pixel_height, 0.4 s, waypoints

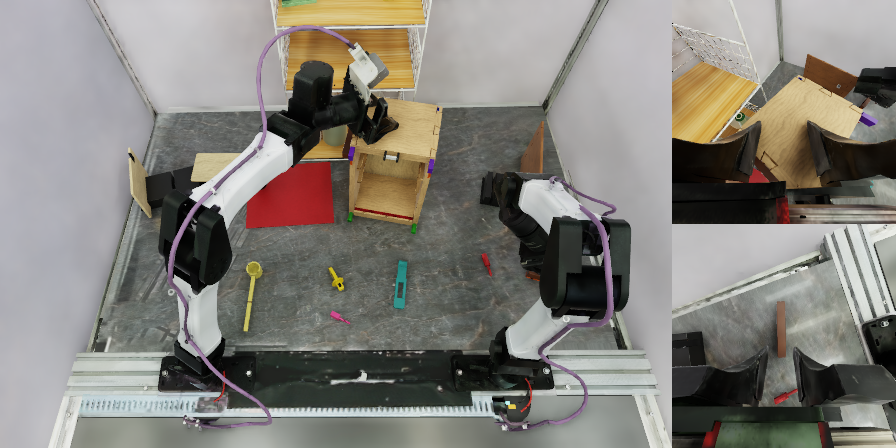R 435 883 403, 71 66 -24, -33 1 -94, 39. L 82 666 645, 86 21 47, 48 3 -88, 69. Camera 955, -2 87 50, 100 3 0

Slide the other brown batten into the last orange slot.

R548265072499500500501 L384118273495502503501
